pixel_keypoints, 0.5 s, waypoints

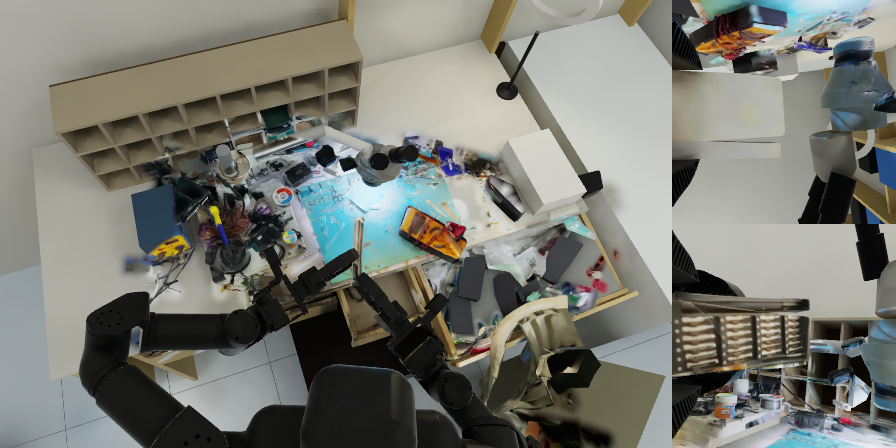R 49 124 1106, -65 -74 16, -4 24 97, 80. L 45 75 1118, 84 -51 18, 6 -24 -97, 70. Camera 1222, 2 -41 -91

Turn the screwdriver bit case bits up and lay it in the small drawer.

R555638500522577526520581477 L476587500520544518518550483
